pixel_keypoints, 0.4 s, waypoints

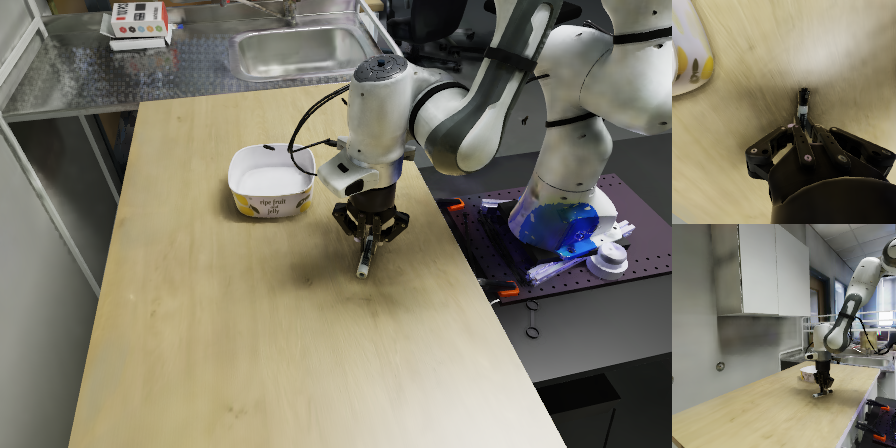R 59 41 848, 0 72 69, 97 16 -17, 16. Camera 639, 0 -72 -70

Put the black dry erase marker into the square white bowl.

R513392475507474477518477480
